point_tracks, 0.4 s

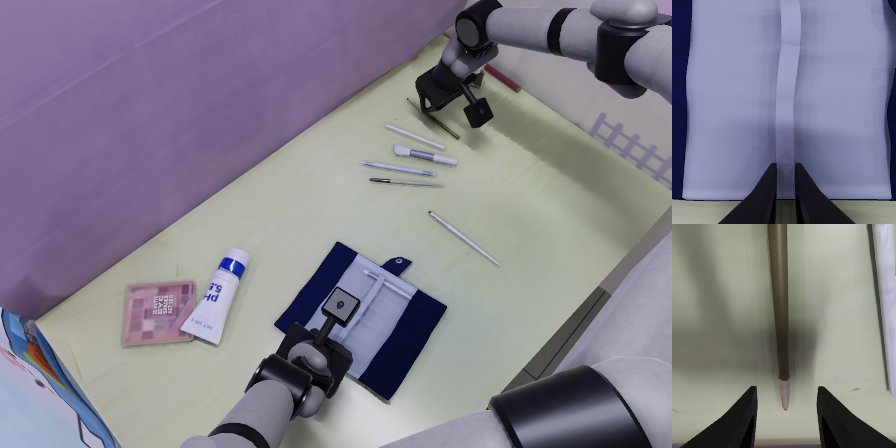R 190 -238 1126, -16 33 93, -77 55 -33, 33. L -9 199 887, 28 7 96, 83 48 -28, 10. Camera 889, 0 -51 -86
0: (453.0, 68.7, 1.014)
1: (441.0, 97.6, 1.134)
2: (422.2, 110.4, 1.117)
10: (304.2, 363.6, 0.772)
11: (338.0, 356.6, 0.883)
12: (322.0, 346.1, 0.891)

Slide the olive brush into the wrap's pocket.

0: (447.4, 73.2, 1.032)
1: (437.3, 102.4, 1.151)
2: (419.3, 112.7, 1.137)
10: (304.2, 363.6, 0.772)
11: (335.3, 354.8, 0.884)
12: (324.7, 347.8, 0.890)
